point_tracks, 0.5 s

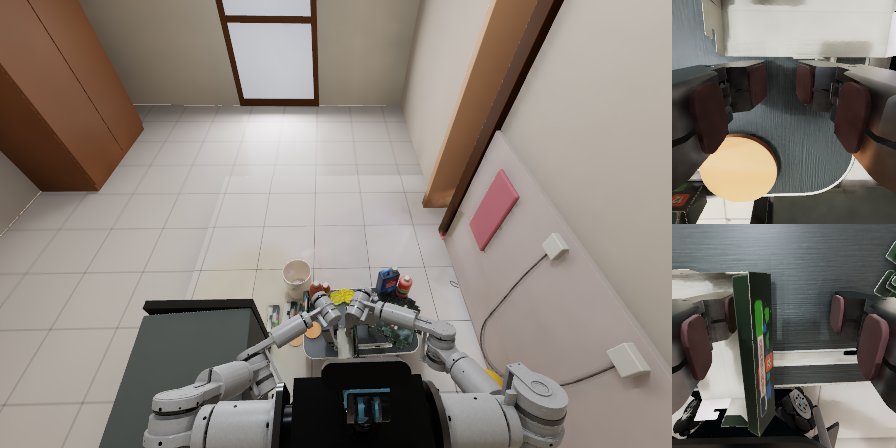R 122 568 1537, 2 65 76, 100 -2 -1, 101. L -13 591 1517, 12 65 75, 3 75 -66, 40. Camera 1549, 2 -65 -76
0: (360.3, 323.6, 1.446)
1: (347.8, 332.8, 1.538)
2: (370.9, 332.5, 1.536)
10: (330.2, 329.7, 1.427)
11: (333.6, 344.4, 1.498)
12: (333.3, 332.8, 1.537)

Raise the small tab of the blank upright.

0: (360.4, 323.6, 1.446)
1: (347.9, 332.8, 1.538)
2: (371.0, 332.4, 1.536)
10: (330.9, 329.8, 1.427)
11: (334.2, 344.4, 1.498)
12: (333.9, 332.8, 1.536)
